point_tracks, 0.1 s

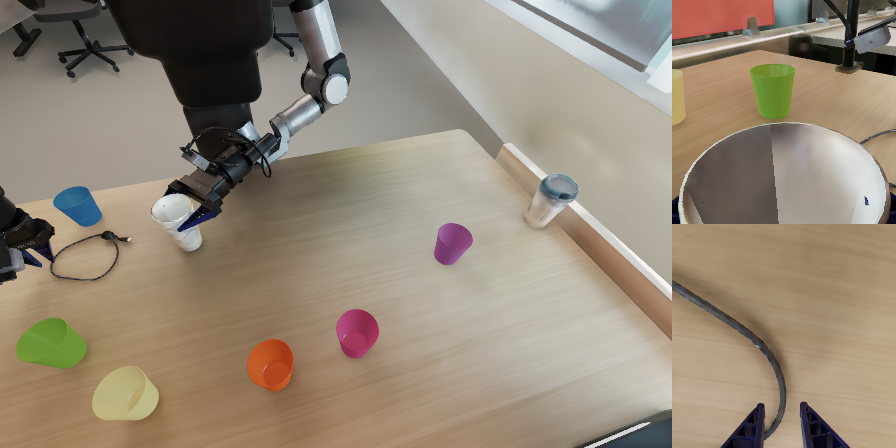R -660 86 712, -3 64 76, -86 37 -34, 23. L -370 -10 696, -54 66 -52, -84 -43 33, 79. Camera 645, 2 -64 -77
0: (3.4, 228.6, 0.620)
1: (55.9, 258.2, 0.719)
2: (33.8, 266.0, 0.705)
10: (209.6, 187.2, 0.758)
11: (154.4, 210.4, 0.712)
12: (184.2, 229.4, 0.679)

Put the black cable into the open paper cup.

0: (8.3, 232.5, 0.630)
1: (59.3, 261.1, 0.729)
2: (37.9, 268.7, 0.715)
10: (209.6, 187.2, 0.758)
11: (154.7, 210.6, 0.712)
12: (183.8, 229.1, 0.680)
